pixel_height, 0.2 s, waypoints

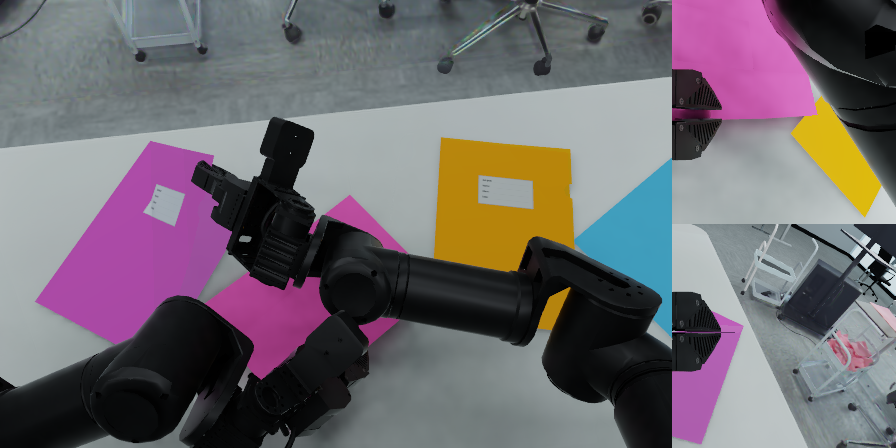R -194 658 364, -58 51 64, 73 67 12, 1. L 24 699 108, 39 83 41, 63 8 -77, 9. Camera 770, 0 92 39, 100 0 0

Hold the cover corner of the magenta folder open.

R205172112500500500499 L349349070501500501491
